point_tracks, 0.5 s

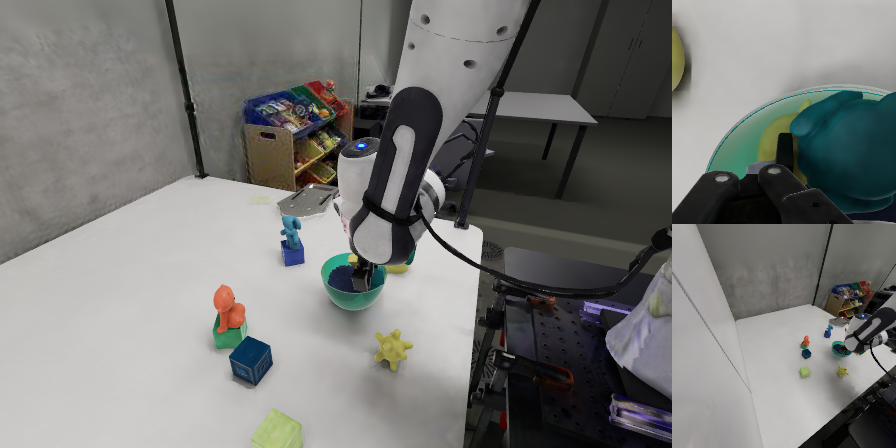R 76 126 772, 11 73 68, -34 67 -66, 63. Camera 571, 0 -86 -50
0: (367.4, 243.1, 0.691)
1: (374.5, 265.9, 0.799)
2: (364.4, 294.3, 0.745)

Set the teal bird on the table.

0: (368.2, 243.0, 0.690)
1: (373.0, 272.4, 0.785)
2: (367.8, 287.2, 0.757)
